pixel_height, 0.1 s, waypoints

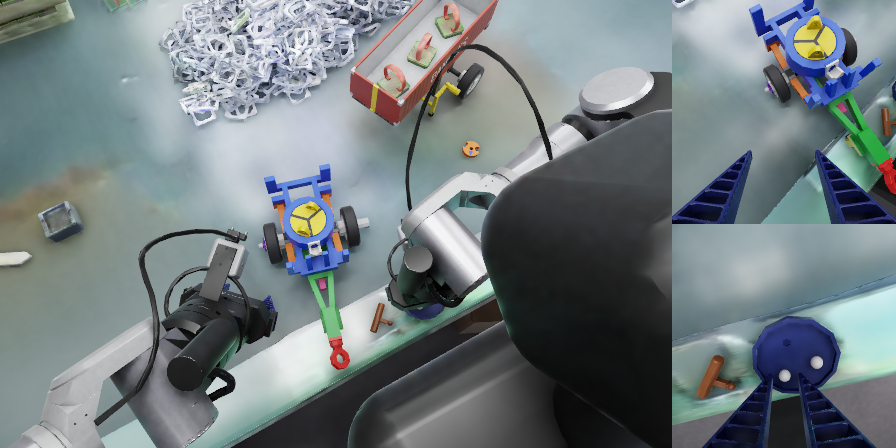R 149 897 189, 0 100 1, 97 -1 23, 27. L -135 765 177, 16 82 55, 96 0 -28, 65. Camera 918, 0 94 35, 100 0 0

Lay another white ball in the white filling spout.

R420304018499498500499 L247293152500500500501
